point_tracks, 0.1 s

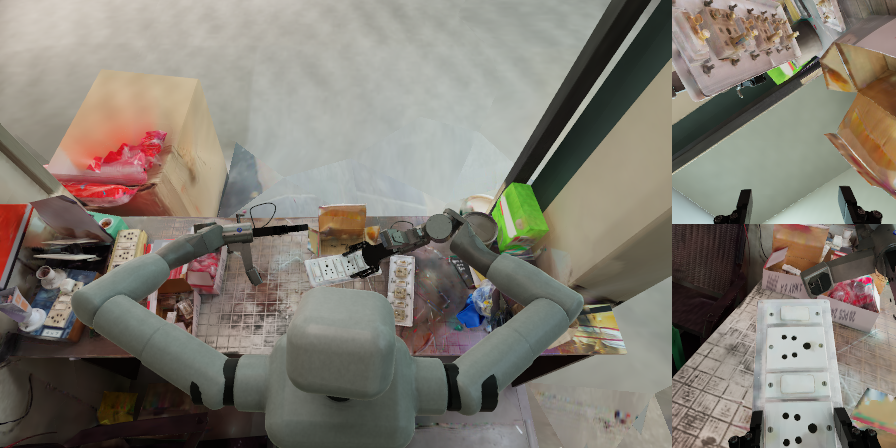R 42 112 1112, -89 40 22, -33 -90 30, 56. L -96 10 1131, 97 -10 21, -21 2 98, 69. Camera 1182, 0 -51 -86
0: (391.1, 247.8, 1.086)
1: (355.9, 277.2, 1.100)
2: (346.6, 251.9, 1.123)
10: (259.0, 232.1, 1.106)
11: (300.2, 227.7, 1.174)
12: (304.2, 227.5, 1.087)

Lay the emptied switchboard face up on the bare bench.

0: (386.6, 256.5, 1.082)
1: (353.3, 285.1, 1.111)
2: (344.5, 265.4, 1.124)
10: (256.6, 232.2, 1.104)
11: (297.2, 230.8, 1.178)
12: (302.1, 225.3, 1.092)
